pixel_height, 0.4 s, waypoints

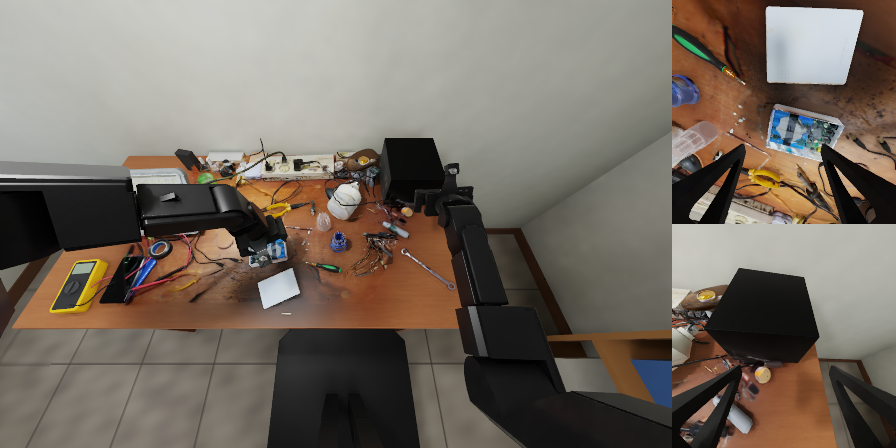R 293 502 395, 8 53 85, 99 -13 -2, 99. L -196 577 260, 14 99 1, -90 13 -41, 86. Base. Camera 668, 0 87 50, 100 0 0

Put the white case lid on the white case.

L271254089492453494499 B500500500
